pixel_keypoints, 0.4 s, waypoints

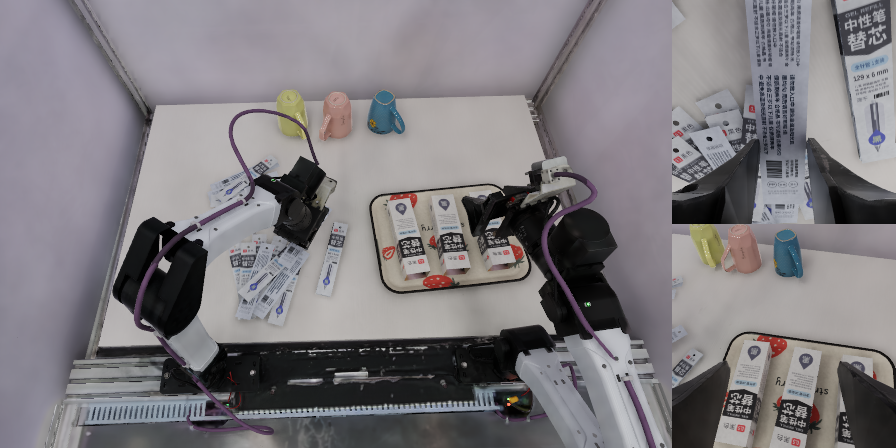R 275 -53 727, -32 -76 57, 95 -25 21, 83. L -83 36 926, 14 21 97, 87 44 -22, 34. Camera 907, -1 -46 -89

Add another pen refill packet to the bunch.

R691535500627467500676447500 L476537477495549485475541479
